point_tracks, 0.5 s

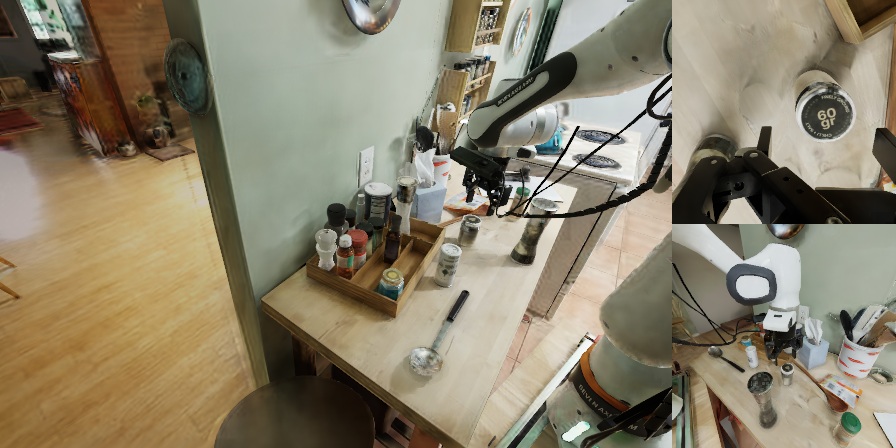R 411 -47 943, -1 83 56, -42 -51 75, 76. Camera 629, 0 -82 -57
0: (490.6, 169.2, 0.877)
1: (491.9, 216.0, 0.907)
2: (467.0, 200.1, 0.980)

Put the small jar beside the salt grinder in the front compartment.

0: (487.8, 168.6, 0.884)
1: (489.6, 214.9, 0.916)
2: (464.9, 199.0, 0.988)
